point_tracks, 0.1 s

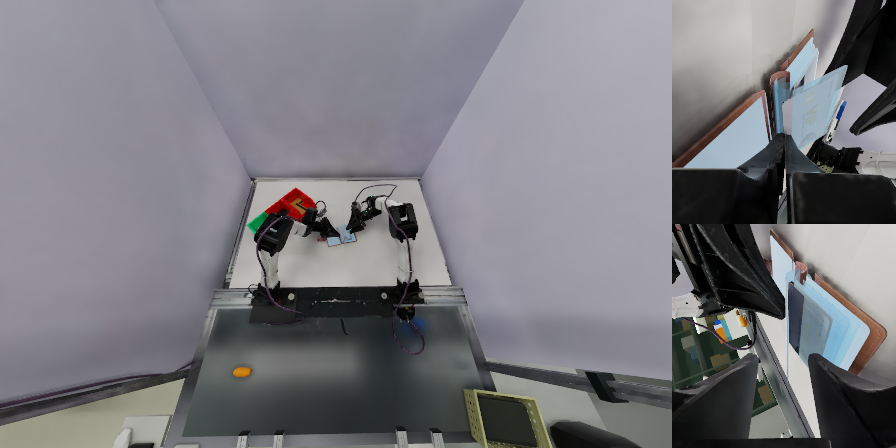R 75 29 1036, -88 42 23, 41 40 82, 44. L 9 56 1050, 85 10 51, 47 -56 -68, 1. Camera 954, 0 -51 -86
0: (369.5, 219.9, 1.009)
1: (347.5, 226.9, 1.010)
2: (351.5, 231.3, 1.063)
10: (318.1, 232.3, 0.989)
11: (338.5, 233.0, 1.042)
12: (336.6, 235.0, 1.057)

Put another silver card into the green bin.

0: (368.7, 221.2, 1.022)
1: (347.0, 228.6, 1.027)
2: (351.4, 232.4, 1.081)
10: (318.1, 232.3, 0.989)
11: (338.4, 233.0, 1.043)
12: (336.7, 234.9, 1.057)
